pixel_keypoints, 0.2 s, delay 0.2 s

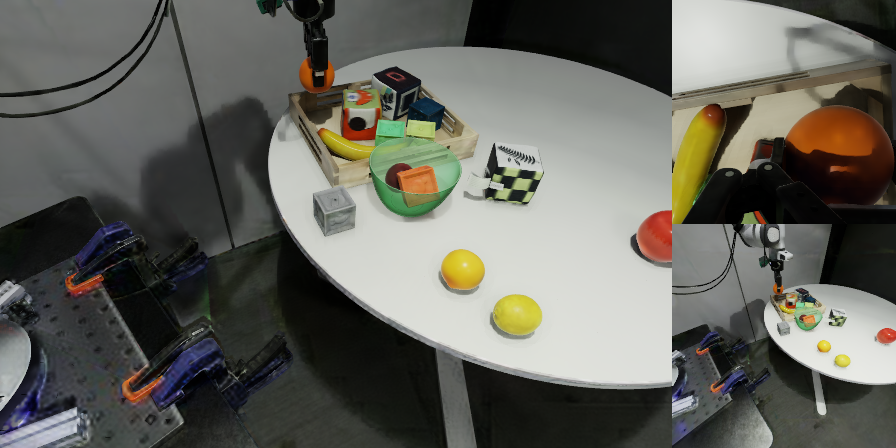R -41 -296 841, -1 71 70, -18 -70 70, 72. Camera 511, 1 -70 -71

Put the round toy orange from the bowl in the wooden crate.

R480199518483300535480282501
